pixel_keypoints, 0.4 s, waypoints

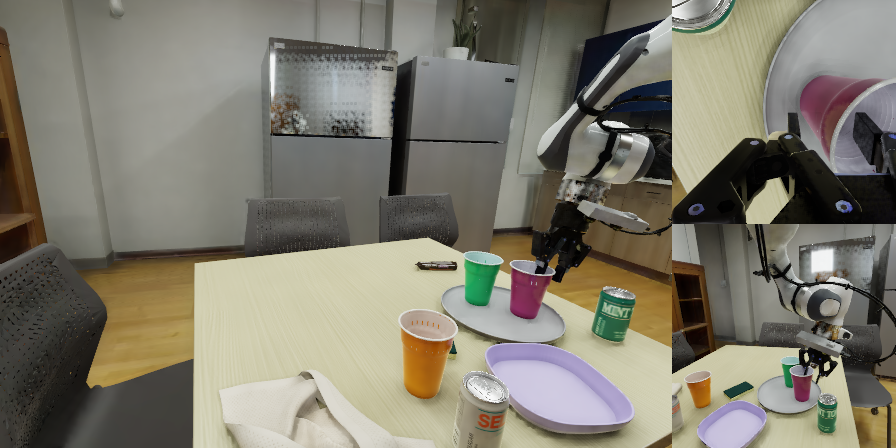R 492 119 758, -27 95 17, -95 -23 -19, 45. Camera 403, 3 -97 -26

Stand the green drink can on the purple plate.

R757457445757540457719532447
